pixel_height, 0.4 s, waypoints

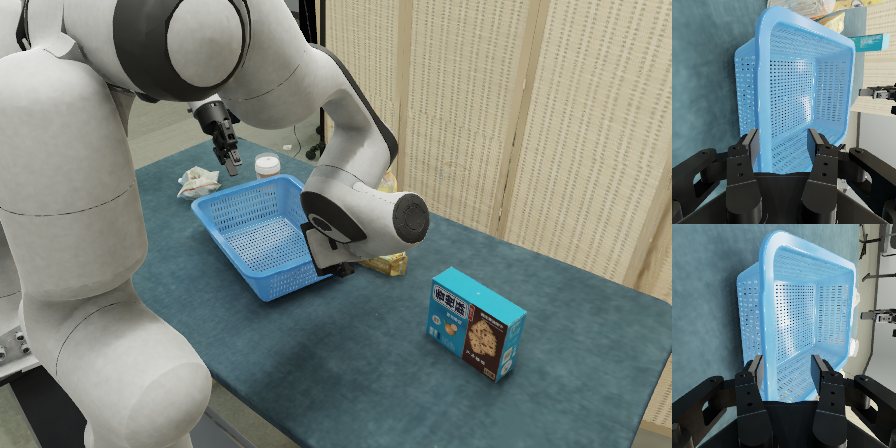R -36 602 832, -42 62 66, -32 -79 52, 45. L -250 602 1166, 42 61 -67, 34 -79 -52, 45. Camera 754, 0 55 83, 100 0 0

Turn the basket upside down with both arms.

R313257112500500500501 L239182111500500500499
